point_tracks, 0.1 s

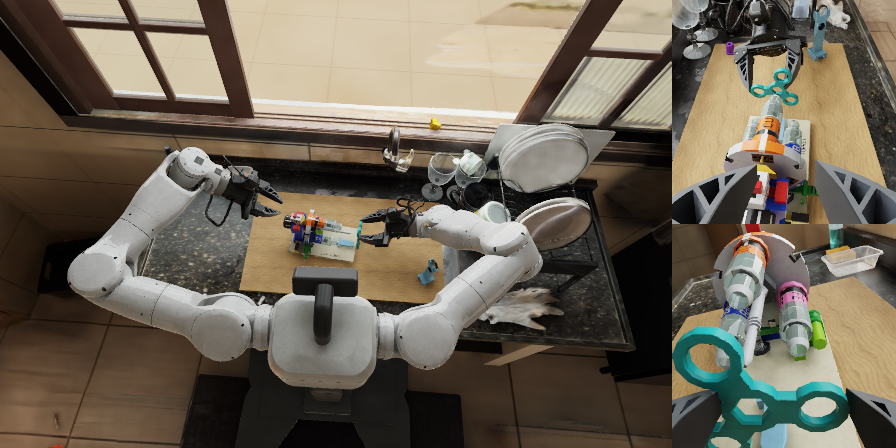R 87 20 1246, -95 6 32, 17 -74 65, 67. L -167 -49 1087, 78 34 53, -6 88 -47, 43. Camera 1209, 1 -47 -88
0: (399.2, 228.1, 1.208)
1: (360.9, 240.4, 1.217)
2: (364.2, 220.5, 1.274)
10: (239.3, 190.7, 1.024)
11: (276.2, 216.3, 1.073)
12: (279.2, 197.4, 1.102)

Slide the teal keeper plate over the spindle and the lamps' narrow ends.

0: (399.5, 229.7, 1.215)
1: (361.7, 235.6, 1.226)
2: (363.2, 226.7, 1.261)
10: (239.4, 190.6, 1.024)
11: (276.2, 216.4, 1.072)
12: (279.2, 197.4, 1.102)
